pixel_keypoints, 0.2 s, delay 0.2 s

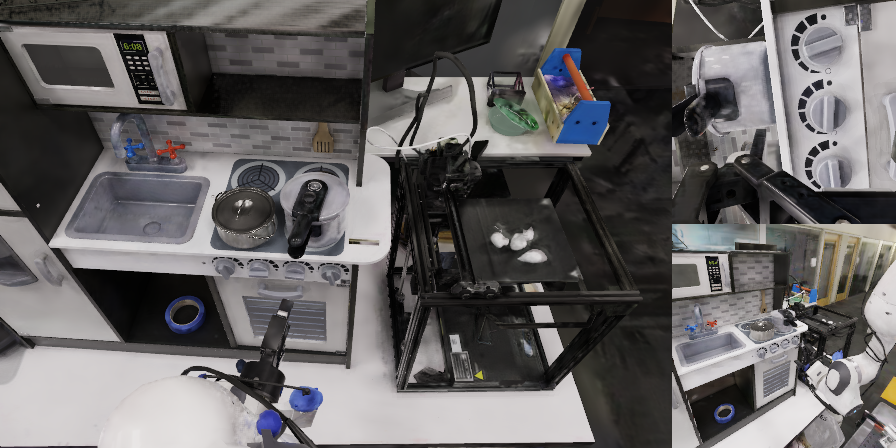R -90 163 866, 26 -74 62, -14 61 78, 88. Camera 1249, 1 -64 -77

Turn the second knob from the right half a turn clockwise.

R429721504454611505450651504
